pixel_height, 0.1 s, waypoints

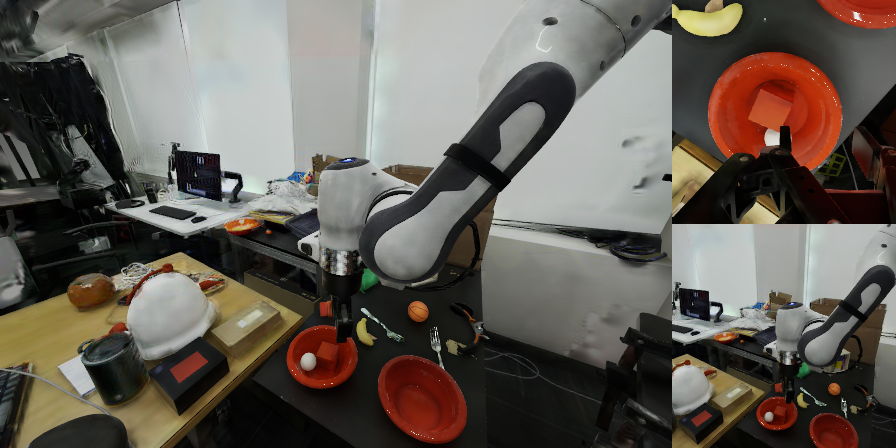R 14 385 389, 0 100 9, 9 9 -99, 50. Camera 563, 0 36 93, 100 -1 0

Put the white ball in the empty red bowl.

R323334142505492502501
